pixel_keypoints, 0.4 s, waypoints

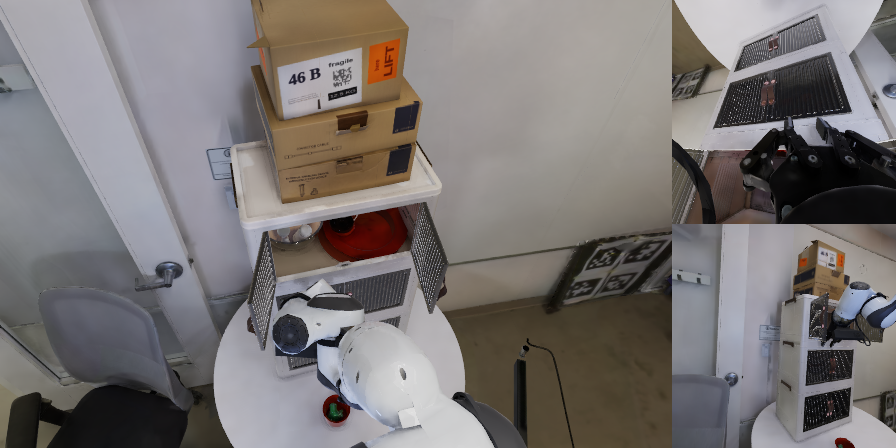R -65 194 1106, 7 -1 100, -100 -6 7, 45. Camera 1492, 0 -68 -73

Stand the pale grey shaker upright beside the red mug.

R468592490482556485460560484
